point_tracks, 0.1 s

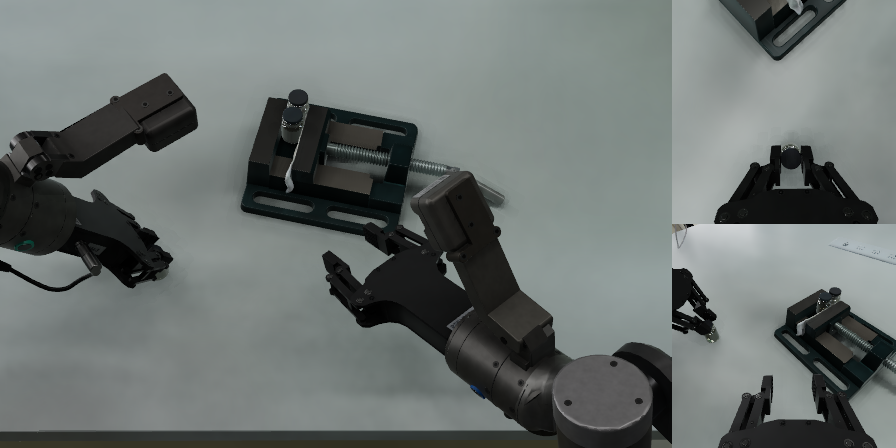R 16 23 751, -60 -42 68, 77 -53 35, 37. L -161 23 787, 37 20 91, 58 71 -40, 19. Camera 735, 4 -51 -86
0: (453.8, 321.8, 0.669)
1: (328.9, 269.4, 0.741)
2: (381.3, 232.7, 0.761)
10: (65.0, 222.5, 0.678)
11: (164.2, 266.1, 0.779)
12: (142.2, 234.4, 0.794)

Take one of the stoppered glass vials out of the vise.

0: (419.3, 332.2, 0.667)
1: (298.4, 277.5, 0.739)
2: (351.3, 241.3, 0.759)
10: (61.8, 225.1, 0.681)
11: (158.1, 263.7, 0.784)
12: (142.3, 240.7, 0.795)
